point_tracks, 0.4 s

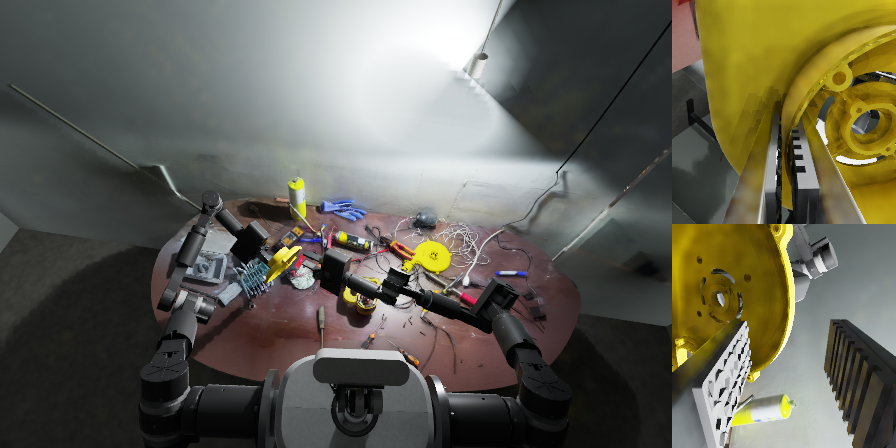R -91 112 1183, -85 -38 36, 12 -81 -58, 34. L -225 137 1272, 72 69 -8, 60 -67 -43, 4. Camera 1439, 2 -55 -83
0: (339.8, 275.1, 1.140)
1: (307.1, 265.2, 1.198)
2: (308.3, 252.6, 1.167)
10: (246.4, 239.5, 1.281)
11: (272.7, 261.5, 1.267)
12: (269.0, 265.9, 1.277)

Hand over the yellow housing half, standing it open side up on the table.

0: (335.6, 273.4, 1.144)
1: (303.1, 263.6, 1.201)
2: (304.2, 251.3, 1.171)
10: (246.4, 239.6, 1.281)
11: (272.4, 261.9, 1.267)
12: (269.3, 265.5, 1.276)
